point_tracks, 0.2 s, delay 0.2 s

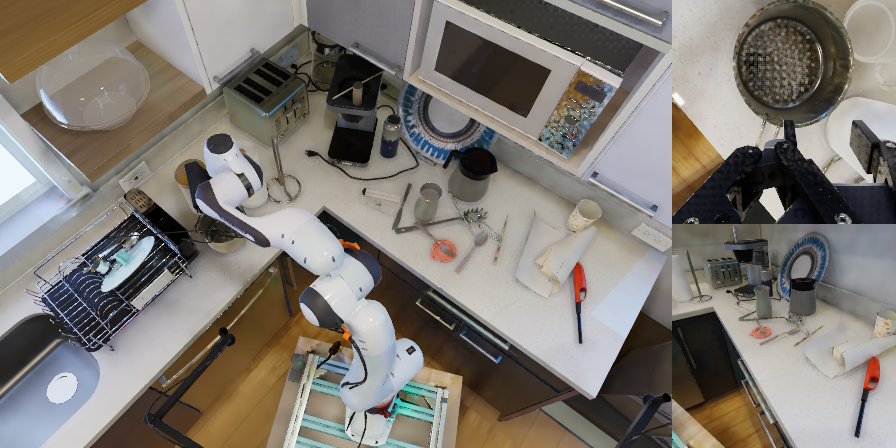R -355 -80 1464, -17 36 91, -27 -91 31, 46. Camera 1502, 0 -49 -87
0: (224.4, 182.7, 1.354)
1: (228.3, 208.4, 1.454)
2: (224.3, 190.3, 1.474)

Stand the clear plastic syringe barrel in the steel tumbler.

0: (268.8, 170.0, 1.386)
1: (270.9, 198.1, 1.481)
2: (270.4, 180.7, 1.508)
